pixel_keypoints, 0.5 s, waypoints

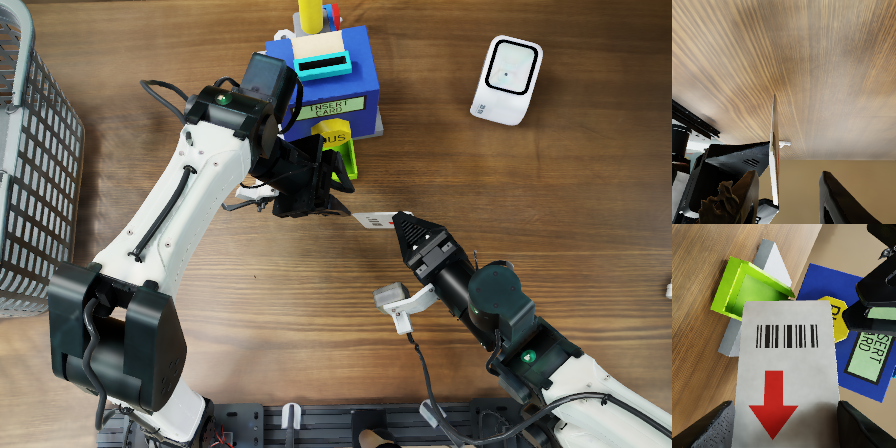R 99 6 778, -54 -66 53, -40 -36 -85, 53. L 9 -32 769, 64 33 69, 15 -94 31, 30. Camera 903, 0 -29 -96

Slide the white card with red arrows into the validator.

R629600499575513478568500522 L456430525519459521514509519
